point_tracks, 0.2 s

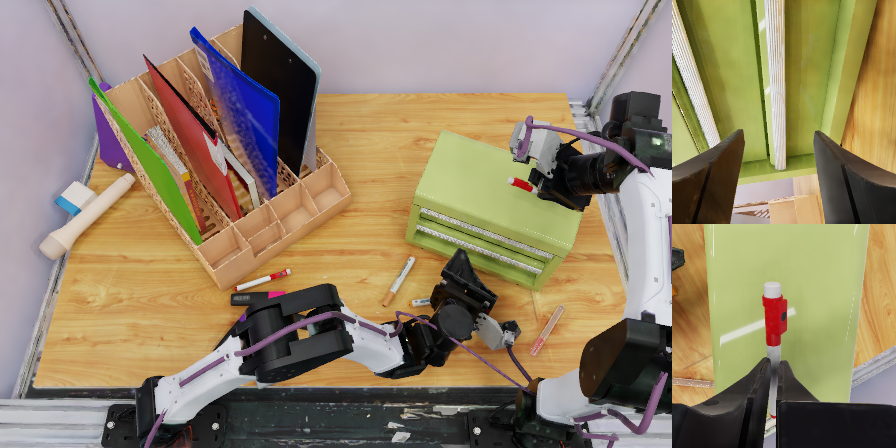R 333 -53 870, -43 1 90, 38 -91 19, 9. L 229 76 997, 55 -63 55, -7 62 78, 51. Camera 972, -1 -51 -86
0: (608.5, 185.5, 0.762)
1: (539.9, 199.0, 0.868)
2: (545.3, 183.2, 0.873)
10: (430.5, 311.5, 0.931)
11: (455.7, 275.6, 1.024)
12: (465.1, 253.9, 0.969)

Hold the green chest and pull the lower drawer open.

0: (609.0, 177.4, 0.765)
1: (543.9, 188.1, 0.875)
2: (548.0, 177.1, 0.878)
10: (430.6, 312.1, 0.931)
11: (455.8, 276.1, 1.024)
12: (465.2, 254.4, 0.969)
